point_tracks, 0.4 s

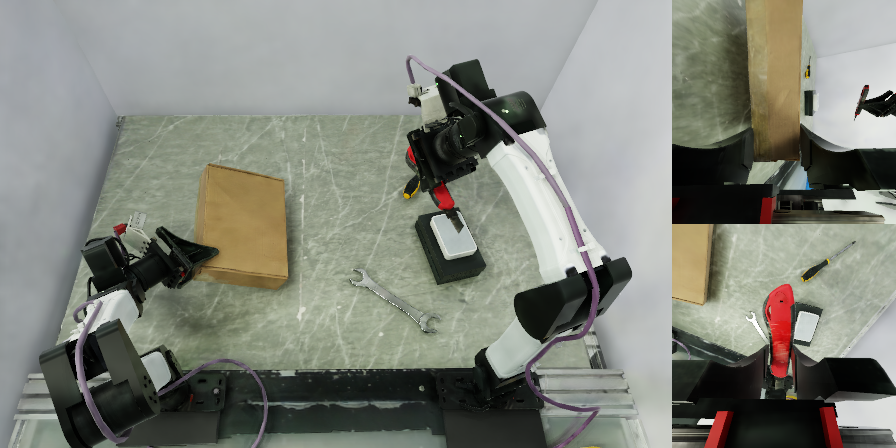R 176 -81 837, -22 10 97, 89 -39 24, 34. L -268 68 953, 58 -44 69, 48 -50 -72, 62. Camera 958, 1 -52 -85
0: (466.3, 164.6, 0.721)
1: (420.7, 184.7, 0.831)
2: (445.8, 173.9, 0.844)
10: (156.4, 288.7, 0.871)
11: (211.3, 248.2, 0.924)
12: (200.3, 265.8, 0.983)

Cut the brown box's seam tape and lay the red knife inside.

0: (466.3, 164.6, 0.721)
1: (428.7, 181.2, 0.835)
2: (438.0, 177.2, 0.840)
10: (156.4, 289.7, 0.873)
11: (211.1, 252.0, 0.929)
12: (202.2, 264.9, 0.977)
